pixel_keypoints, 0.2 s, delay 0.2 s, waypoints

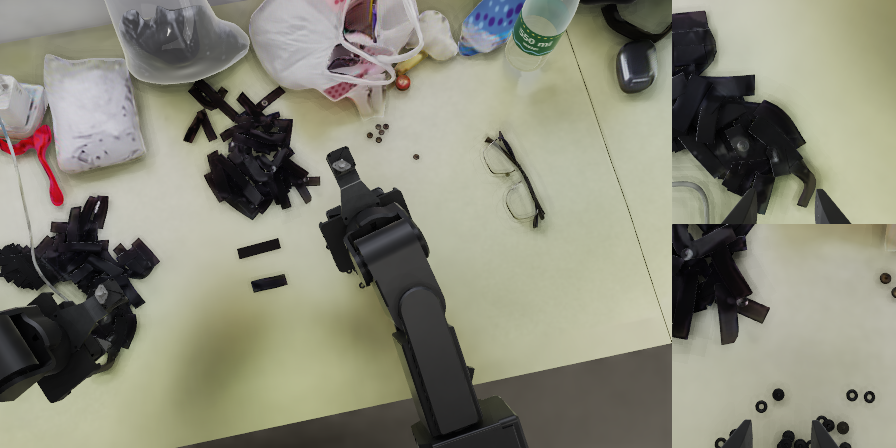R 20 -17 890, -21 -29 93, 90 -42 7, 26. L -285 135 828, 22 5 97, 60 78 -18, 26. Camera 926, 0 -27 -96

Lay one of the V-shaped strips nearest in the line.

R487449534453451533487424536 L142748488227738488205693489
